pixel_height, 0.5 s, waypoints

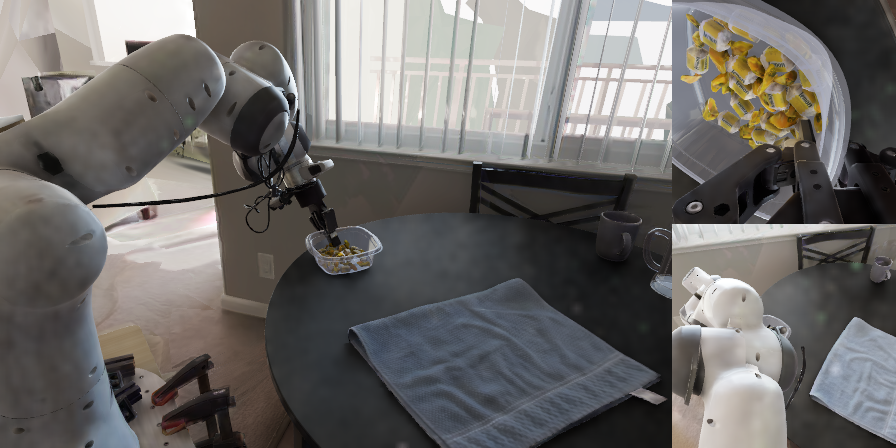R 3 508 1030, 47 83 -29, -33 47 81, 15. Camera 531, 1 41 91, 100 -2 0

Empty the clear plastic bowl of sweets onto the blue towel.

R341223085506502501485
